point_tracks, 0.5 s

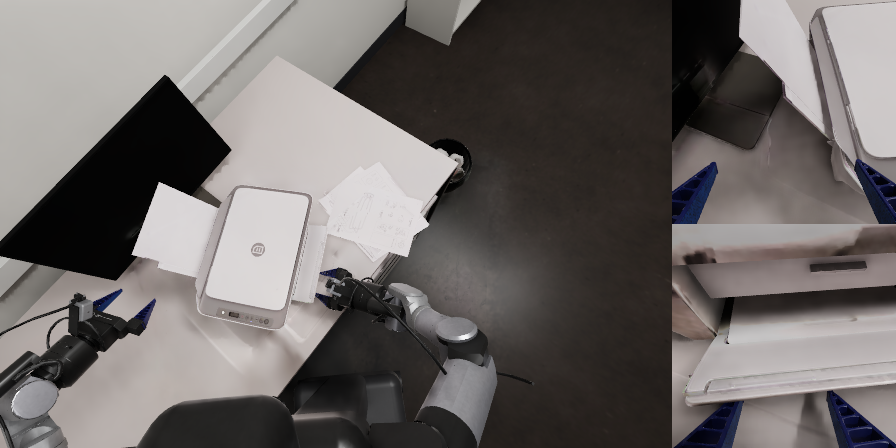R -59 194 1038, -86 -13 50, 29 -92 26, 64. L -530 193 842, 27 -58 77, 96 21 -18, 103. Camera 1062, -12 -30 -95
0: (350.4, 292.0, 0.979)
1: (314.1, 295.9, 1.028)
2: (321.8, 271.1, 1.049)
10: (97.1, 335.3, 0.750)
11: (155.6, 302.8, 0.830)
12: (116.2, 291.0, 0.853)

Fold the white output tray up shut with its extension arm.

0: (339.7, 289.0, 0.942)
1: (302.3, 293.3, 0.990)
2: (310.6, 267.4, 1.011)
